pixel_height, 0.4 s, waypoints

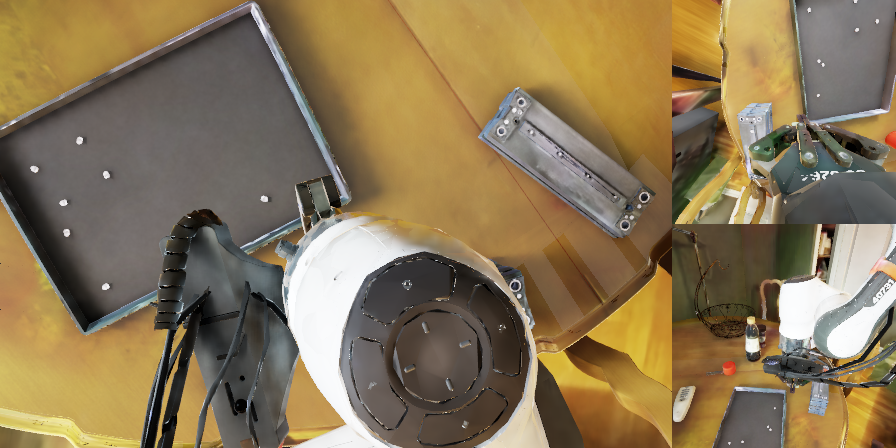R 80 593 -81, 1 100 -3, -26 3 96, 4. Camera 681, 15 98 -9, 99 -15 0

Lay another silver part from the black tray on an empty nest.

R427343115502499502496
